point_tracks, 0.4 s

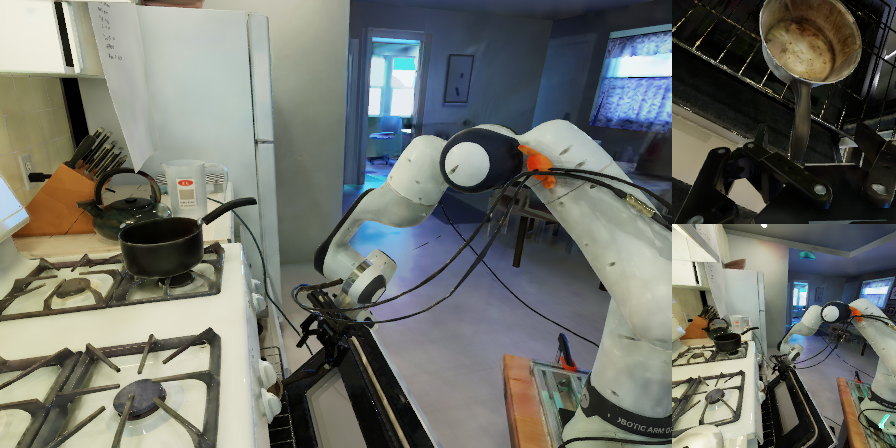R -75 358 989, -60 80 9, -61 -52 60, 84. Camera 441, 3 -94 -34
0: (334.6, 324.6, 0.978)
1: (318.9, 374.9, 0.957)
2: (296.6, 345.8, 1.020)

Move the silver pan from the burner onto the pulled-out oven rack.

0: (333.8, 325.2, 0.979)
1: (318.1, 375.5, 0.958)
2: (295.9, 346.4, 1.020)
